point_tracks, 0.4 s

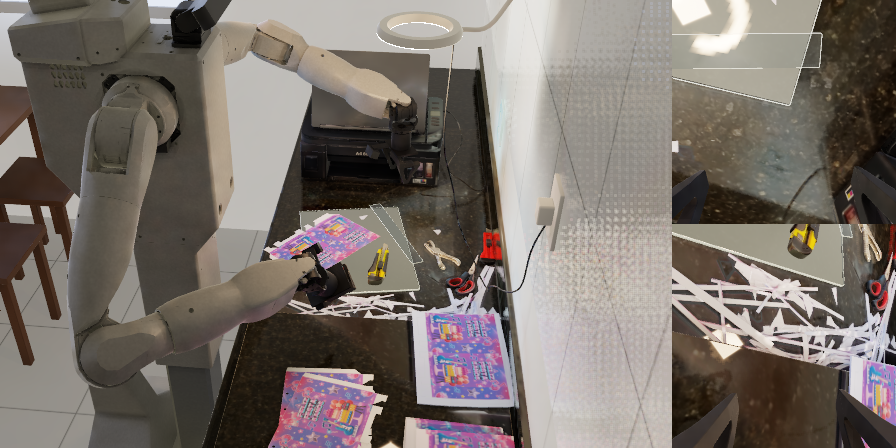R 11 160 1838, 38 27 89, 85 -47 -22, 59. L 190 -153 2337, 0 82 57, -33 -54 77, 89. Camera 1282, 0 -83 -56
0: (320.7, 281.8, 1.732)
1: (326.5, 299.7, 1.847)
2: (355.2, 284.4, 1.829)
10: (401.4, 137.2, 2.269)
11: (392.5, 164.0, 2.379)
12: (406.8, 181.7, 2.295)

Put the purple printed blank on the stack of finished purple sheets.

0: (329.3, 268.8, 1.765)
1: (331.2, 291.7, 1.875)
2: (354.6, 271.3, 1.875)
10: (401.4, 137.1, 2.269)
11: (392.4, 163.8, 2.380)
12: (406.9, 181.7, 2.295)
